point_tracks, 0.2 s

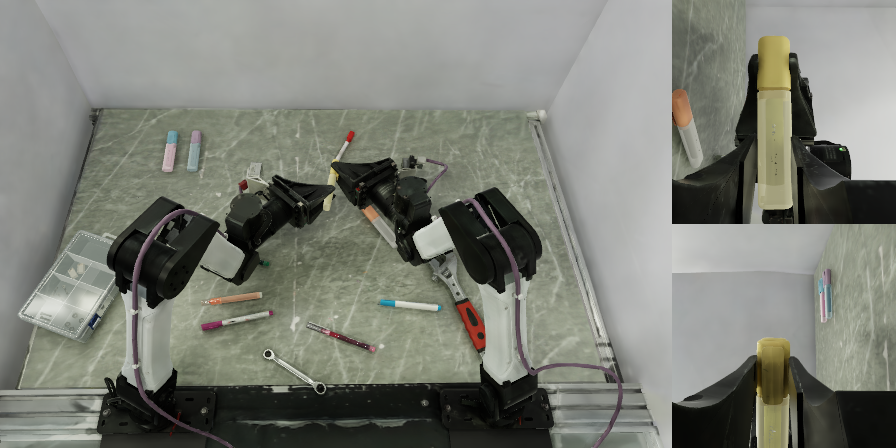R 8 -114 1037, -59 -68 43, -2 54 84, 23. L -20 -65 1004, 67 -61 42, 4 -53 -85, 23. Camera 950, 3 -52 -85
0: (375.6, 208.1, 0.986)
1: (340.1, 163.1, 1.019)
2: (339.4, 176.1, 1.055)
10: (283.9, 228.7, 0.954)
11: (326.5, 185.7, 0.986)
12: (325.9, 198.3, 1.022)

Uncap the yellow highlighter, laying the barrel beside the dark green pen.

0: (384.0, 197.6, 0.993)
1: (357.6, 151.5, 1.039)
2: (356.9, 157.6, 1.056)
10: (287.1, 239.7, 0.948)
11: (336.5, 206.5, 0.985)
12: (336.0, 212.2, 1.002)
